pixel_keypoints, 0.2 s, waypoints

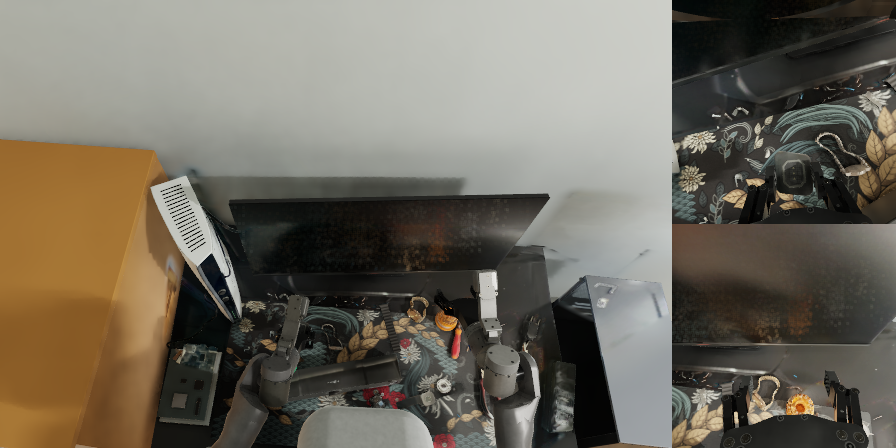R 273 154 1162, -11 -45 89, 99 -7 8, 72. L -87 253 1238, 14 -21 97, 98 20 -10, 36. Camera 1325, 2 -45 -89

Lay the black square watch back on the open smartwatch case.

L464697478492673475475660479
